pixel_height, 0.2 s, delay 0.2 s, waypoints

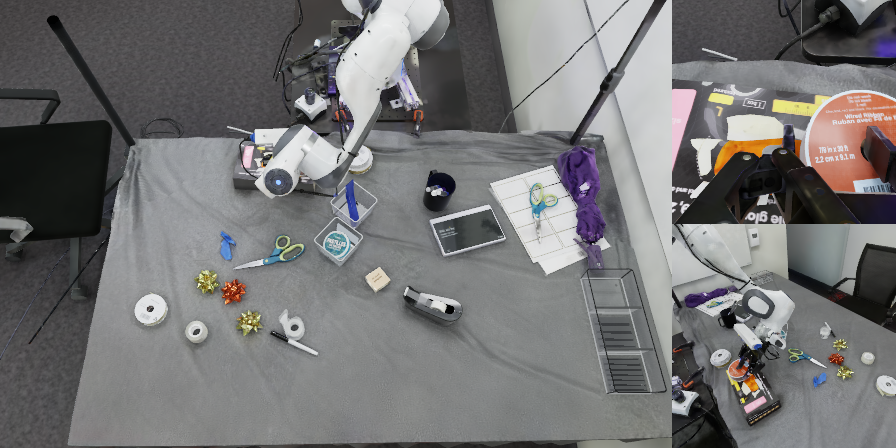R -131 1301 889, 0 71 71, 100 0 1, 55. Camera 1392, 0 89 45, 100 0 0

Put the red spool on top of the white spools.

R290155092500500501460
